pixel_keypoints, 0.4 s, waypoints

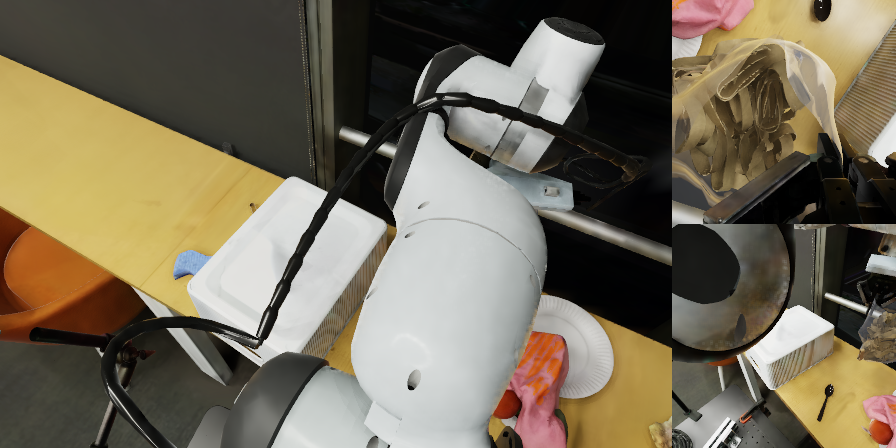R 222 -13 751, -12 59 80, -99 -9 -9, 7. Camera 918, -1 -58 -81

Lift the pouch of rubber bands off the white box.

R649465587630524578619522579
